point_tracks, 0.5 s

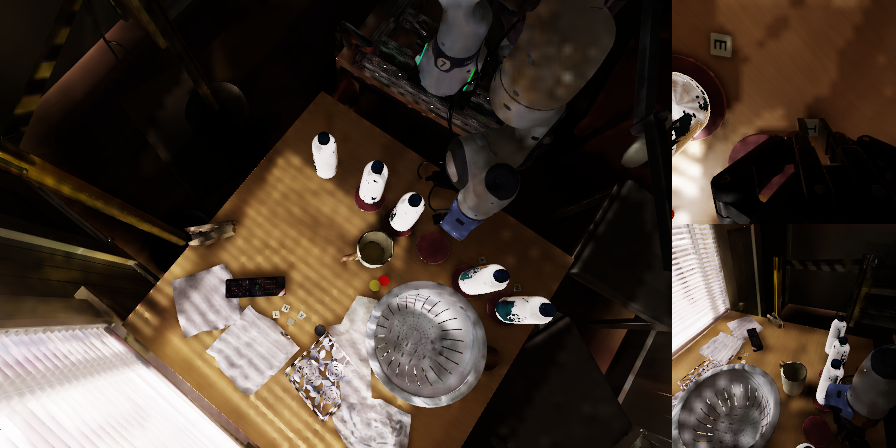R 321 2 1012, 1 24 97, 100 -9 1, 18. Camera 1009, -1 -23 -97
0: (463.2, 213.1, 0.896)
1: (442.5, 225.2, 1.012)
2: (455.7, 224.0, 1.012)

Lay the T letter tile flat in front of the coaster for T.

0: (463.8, 214.3, 0.894)
1: (445.8, 225.9, 1.010)
2: (452.9, 225.4, 1.011)
